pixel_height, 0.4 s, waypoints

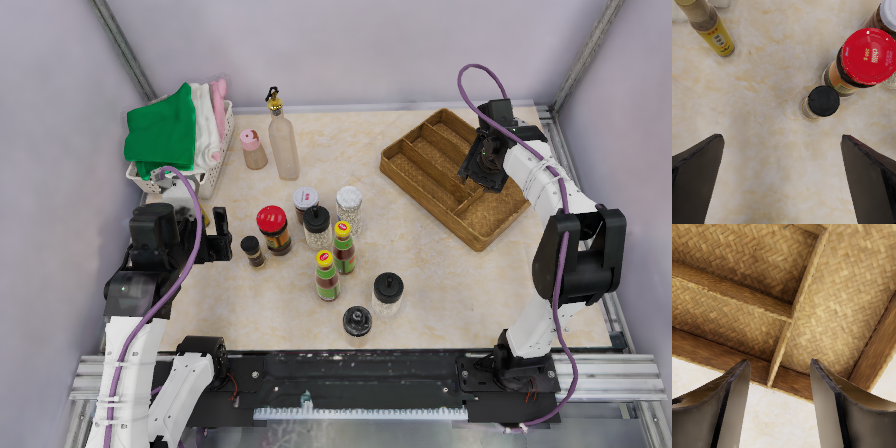R 295 820 576, 15 88 45, 87 10 -49, 44. L -283 726 394, 4 58 81, 100 -2 -3, 88. Camera 952, -3 87 50, 100 4 0

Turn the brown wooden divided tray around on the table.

R486179097471533507499 L201236230500497503500
